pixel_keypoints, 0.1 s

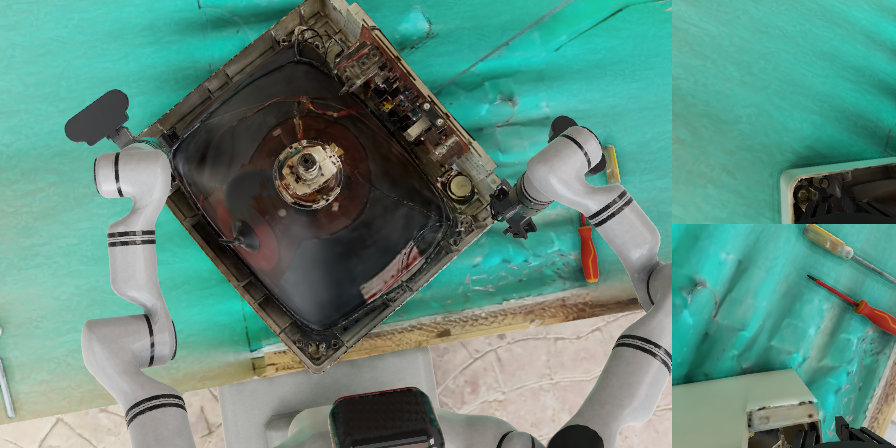R 275 -4 1360, -5 24 97, 61 78 -16, 23. L -285 -130 1359, -7 -21 97, 82 -57 -7, 18. Camera 1449, 8 -8 -99

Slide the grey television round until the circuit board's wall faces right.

R687471501661488500676514500 L315396501334374501318391500
